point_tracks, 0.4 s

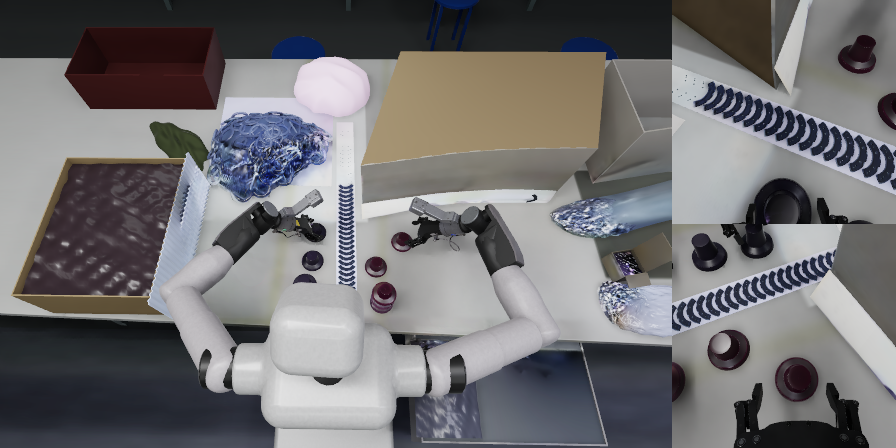R 256 29 1339, -54 15 83, 40 -82 41, 70. L -75 16 1432, 55 14 82, 42 80 -42, 68. Camera 1326, -1 -46 -89
0: (439.5, 227.4, 1.240)
1: (408.1, 243.9, 1.321)
2: (416.6, 221.6, 1.358)
10: (293.8, 223.7, 1.333)
11: (320.0, 238.6, 1.414)
12: (310.2, 218.7, 1.451)

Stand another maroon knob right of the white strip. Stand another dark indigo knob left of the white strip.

0: (438.3, 233.4, 1.206)
1: (407.0, 253.2, 1.280)
2: (412.5, 229.0, 1.320)
10: (288.6, 221.3, 1.275)
11: (316.0, 239.5, 1.351)
12: (308.3, 217.2, 1.390)
